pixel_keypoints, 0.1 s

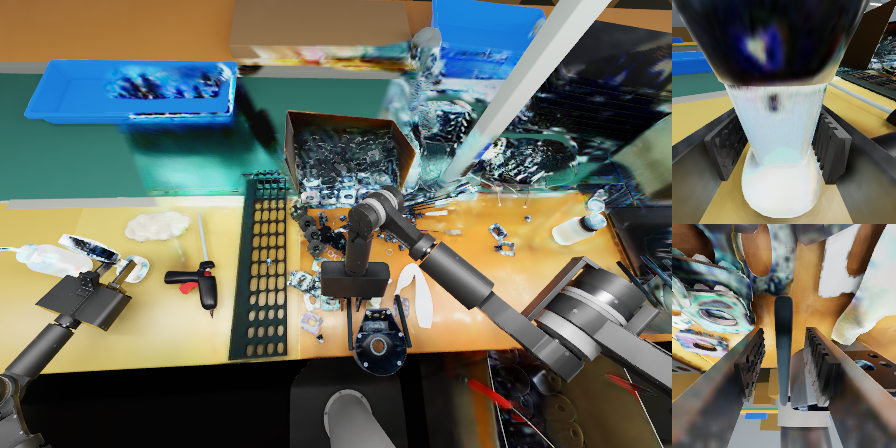R 35 200 677, -5 74 67, 100 3 3, 31. L -514 94 657, 27 -74 62, 95 30 -7, 40. Camera 735, 6 -39 -92

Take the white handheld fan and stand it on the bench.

R518580508510623507518624506 L245628499306567498269549501
